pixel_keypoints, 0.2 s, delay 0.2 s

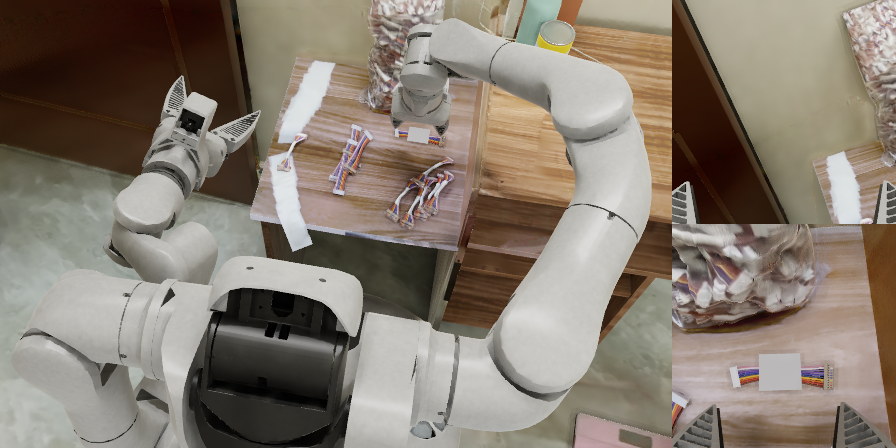R 162 -193 1384, 8 17 98, 98 17 -11, 77. L -188 -196 1126, 16 -59 79, 91 40 11, 119. Camera 1174, 0 -52 -85

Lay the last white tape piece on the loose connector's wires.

R586322492557347493609359492
